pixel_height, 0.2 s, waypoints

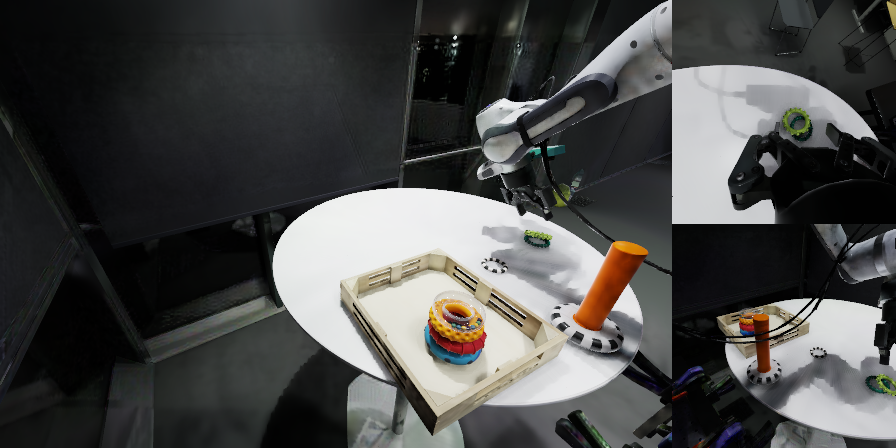R 568 372 696, 50 84 -19, 16 -31 -94, 82. Camera 445, -2 48 88, 100 4 0

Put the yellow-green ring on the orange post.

R539221059505501499501
